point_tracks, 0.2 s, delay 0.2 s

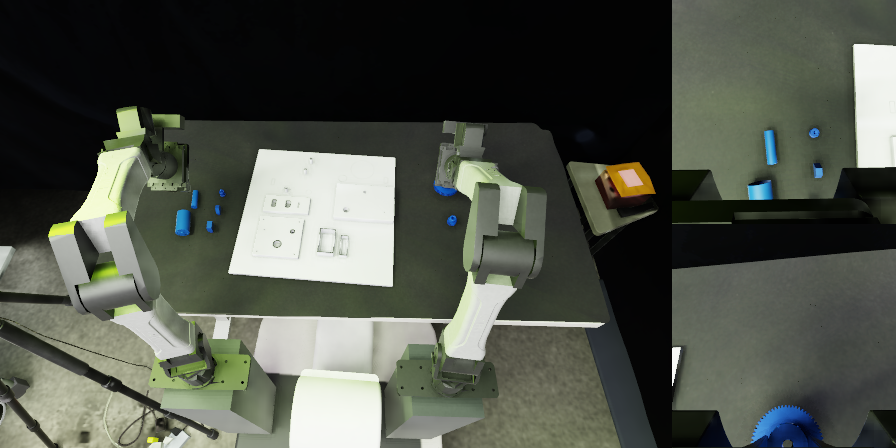R 281 -106 1028, 10 -21 97, 99 11 -8, 30. L -353 -79 933, 2 -3 100, 100 2 -2, 29. Camera 878, -1 -52 -85
0: (456.4, 187.6, 0.912)
1: (437.6, 180.8, 1.030)
2: (457.6, 182.9, 1.026)
10: (157.3, 186.3, 0.814)
11: (191.9, 189.5, 0.933)
12: (170.8, 189.2, 0.934)

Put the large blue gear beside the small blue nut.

0: (468.0, 196.0, 0.908)
1: (455.8, 187.3, 1.024)
2: (463.9, 188.4, 1.022)
10: (157.4, 186.2, 0.814)
11: (191.8, 189.5, 0.933)
12: (170.9, 189.2, 0.934)
